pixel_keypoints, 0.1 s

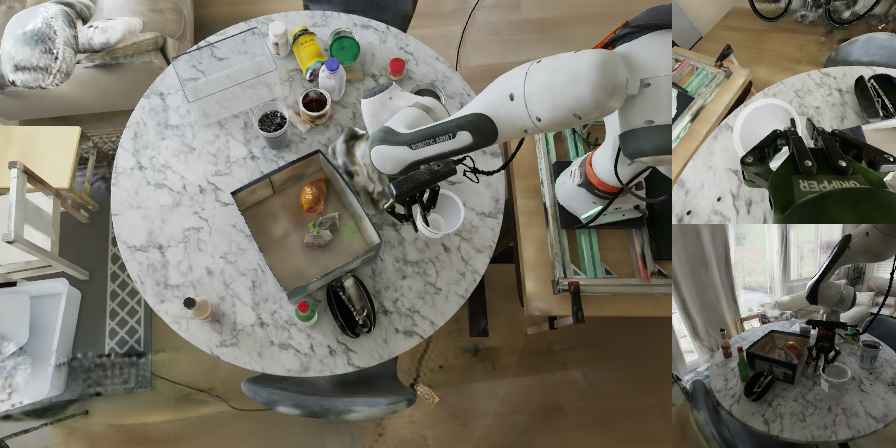R 197 0 1170, 35 77 53, -91 42 -2, 25. Camera 1232, 0 -30 -95

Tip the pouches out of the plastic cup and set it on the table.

R570436497594491497573506497
